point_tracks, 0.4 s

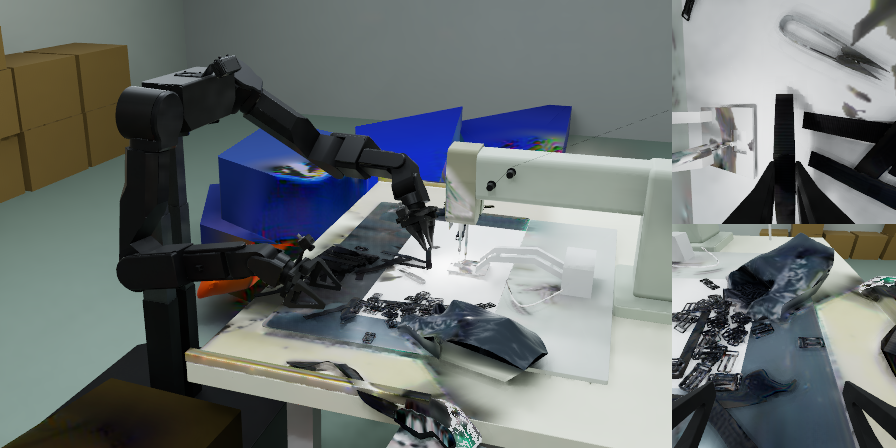R -17 155 1684, 88 45 -18, -34 31 -89, 99. L 238 55 1997, 30 94 -18, -82 35 45, 15. Camera 787, 0 -94 -34
0: (281.3, 269.7, 1.706)
1: (337.7, 284.5, 1.737)
2: (318.5, 305.8, 1.631)
10: (413.0, 202.2, 2.019)
11: (421.5, 247.5, 2.005)
12: (433.5, 242.9, 1.989)

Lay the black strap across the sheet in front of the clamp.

10: (422.7, 208.8, 2.030)
11: (433.2, 253.4, 2.016)
12: (443.3, 249.4, 2.003)
